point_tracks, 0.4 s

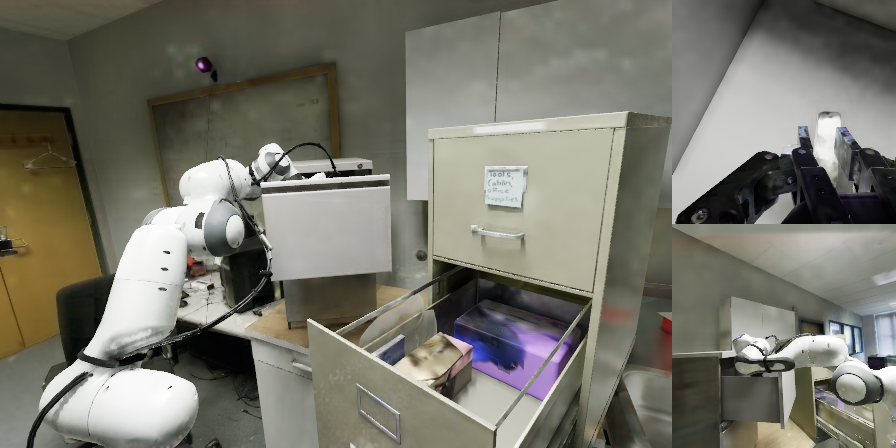R -38 28 1127, 57 82 6, -73 54 -42, 25. Camera 744, -6 -97 -23
0: (305.0, 203.6, 1.119)
1: (329.8, 228.7, 1.136)
2: (320.0, 235.8, 1.117)

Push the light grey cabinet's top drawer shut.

0: (297.4, 181.0, 1.075)
1: (321.6, 207.9, 1.101)
2: (317.6, 211.4, 1.092)
